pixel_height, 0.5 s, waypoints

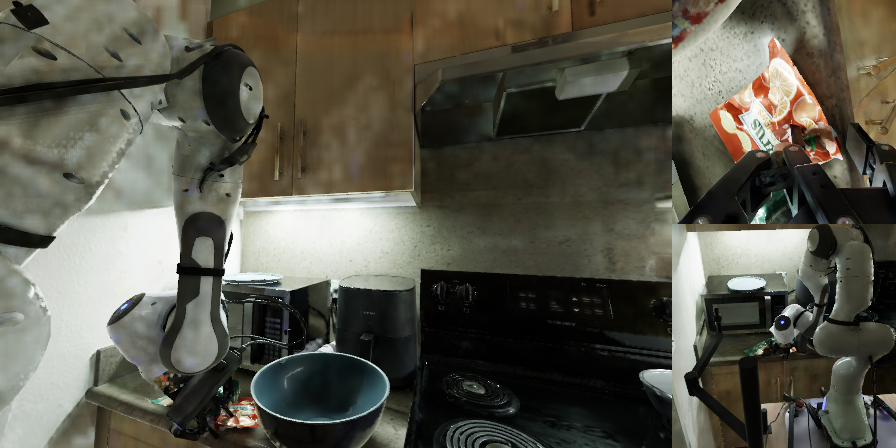R -246 402 627, 33 83 45, -49 56 -67, 39. Camera 423, 0 -7 100, 100 -2 0

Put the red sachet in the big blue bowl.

R221423022500500500461
